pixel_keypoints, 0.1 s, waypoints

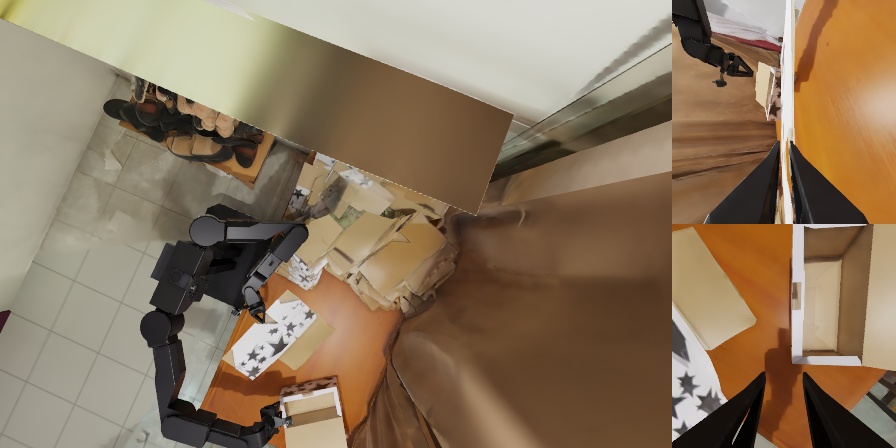R -249 802 1359, 27 -6 96, 20 98 1, 41. L -333 437 1411, 29 92 26, -27 -18 94, 11. Camera 1629, 0 -7 -100

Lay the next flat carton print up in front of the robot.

R430803498442763498445787498 L416618508425649505425652515
